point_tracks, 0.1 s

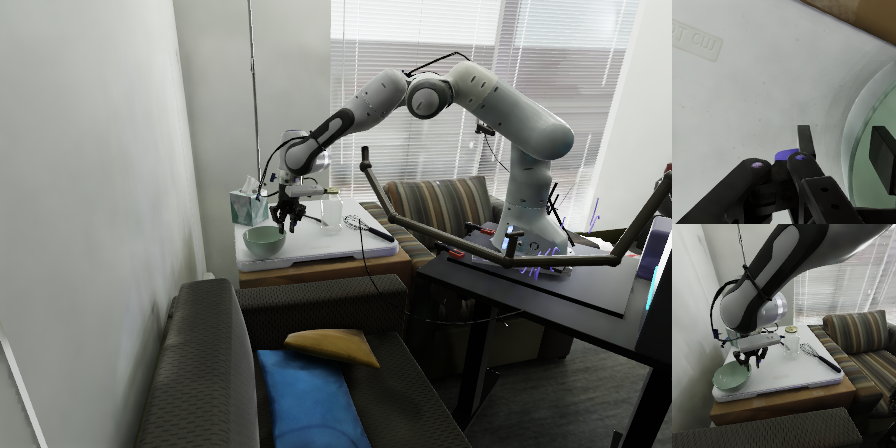R -175 22 1337, -11 95 28, -78 9 -62, 37. Camera 584, 1 -93 -36
0: (289.0, 197.1, 1.303)
1: (293.4, 229.3, 1.355)
2: (279.5, 231.0, 1.319)

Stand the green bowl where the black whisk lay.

0: (286.5, 199.4, 1.309)
1: (290.1, 231.4, 1.361)
2: (275.9, 232.8, 1.326)
